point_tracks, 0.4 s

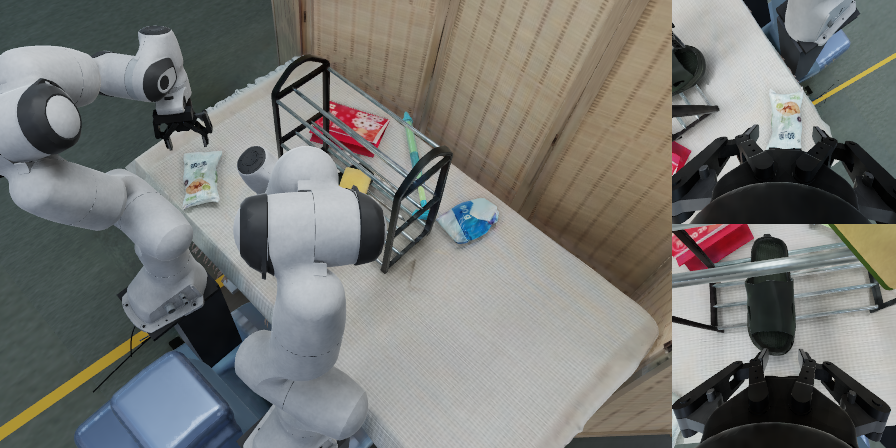R -96 -29 1431, 25 32 91, 60 69 -41, 48. L -399 -213 1458, 3 69 73, -99 12 -7, 85. Camera 1299, 0 -53 -85
0: (284.4, 196.4, 1.321)
1: (292.4, 204.5, 1.445)
2: (307.1, 222.0, 1.417)
10: (177.3, 107.7, 1.370)
11: (168.5, 147.3, 1.454)
12: (207.8, 143.1, 1.461)

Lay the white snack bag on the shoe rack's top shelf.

0: (280.8, 195.2, 1.282)
1: (286.1, 204.7, 1.405)
2: (304.3, 220.0, 1.380)
10: (183.6, 129.6, 1.425)
11: (174.3, 165.4, 1.510)
12: (212.1, 162.5, 1.516)
